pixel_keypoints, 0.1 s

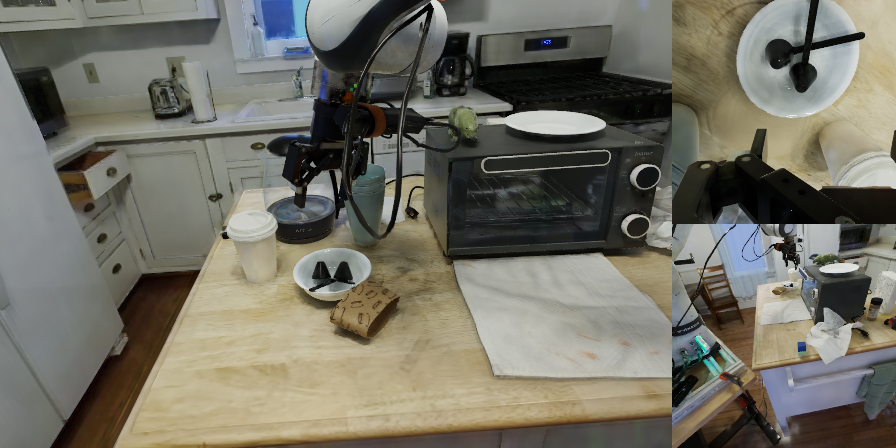R -23 -35 653, -17 88 45, -77 17 -62, 88. Camera 424, -7 -89 -46

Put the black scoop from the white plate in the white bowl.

R500366496511465495461478493
